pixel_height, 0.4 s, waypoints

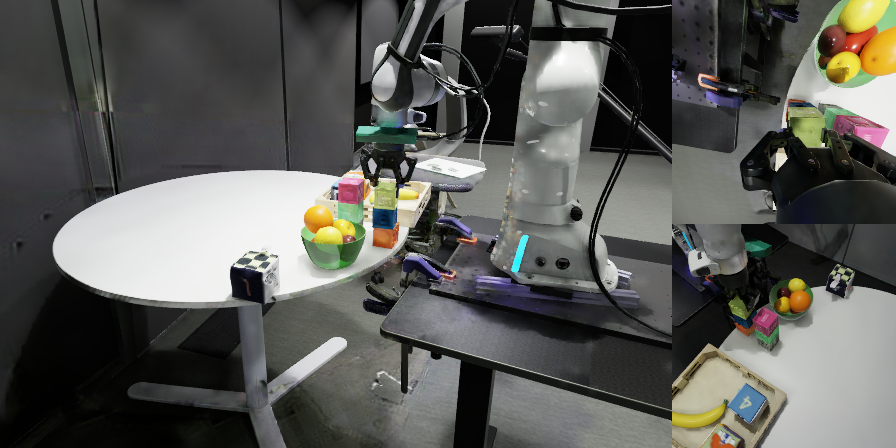R 126 370 1127, 0 100 0, -96 0 28, 48. Camera 511, 0 37 93, 100 0 0

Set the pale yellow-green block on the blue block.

R386192144500500500461
